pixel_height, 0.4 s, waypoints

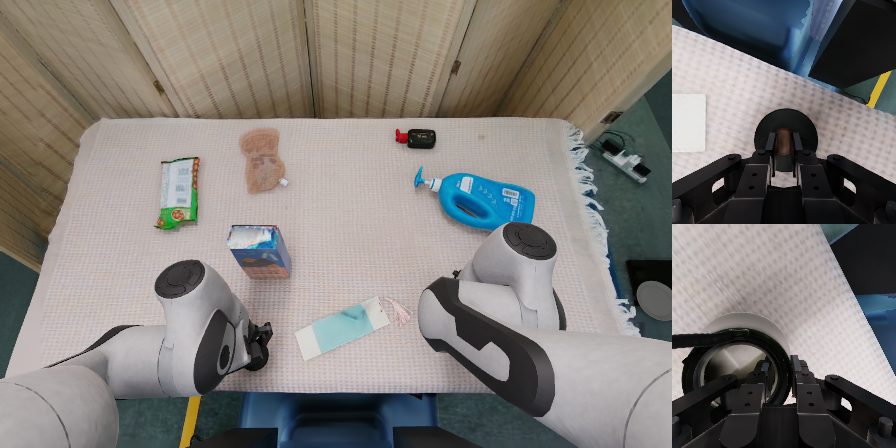R 221 771 118, -7 98 -17, -55 -18 -82, 15. L -196 796 60, 9 97 -22, -93 0 -37, 12. Camera 857, -2 91 40, 100 2 0

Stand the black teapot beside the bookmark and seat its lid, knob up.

R414307092500510498485 L248342071500454500488
